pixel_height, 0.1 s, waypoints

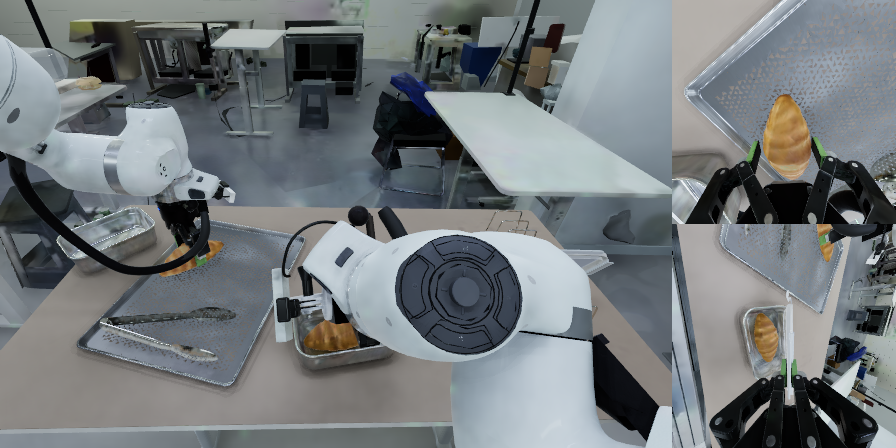R 36 402 357, -13 75 65, -15 -66 74, 6. L -323 538 598, 0 100 -1, 73 0 -69, 82. Camera 559, 2 59 81, 100 -3 0

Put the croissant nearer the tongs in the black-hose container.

R358329117500501500494 L192255019501501500456
